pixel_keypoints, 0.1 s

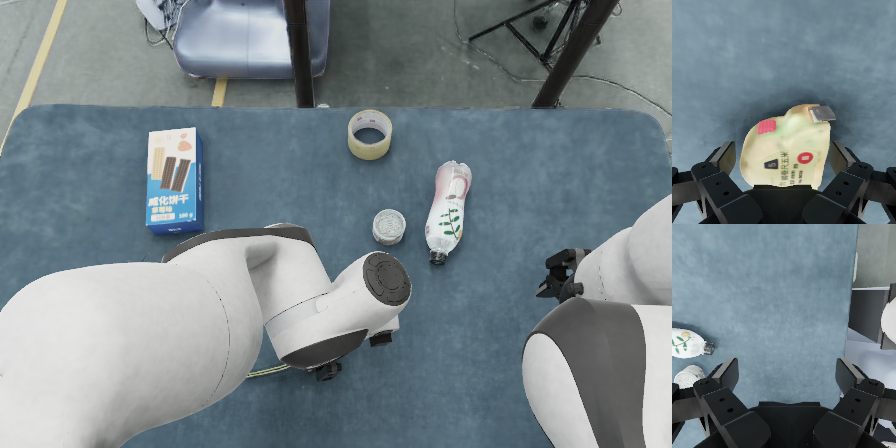R 257 127 564, 0 42 91, -3 91 -42, 85. L -46 207 835, -33 44 84, 18 90 -40, 85. Camera 867, -1 -40 -92

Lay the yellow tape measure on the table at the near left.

L495648496478720497469631496
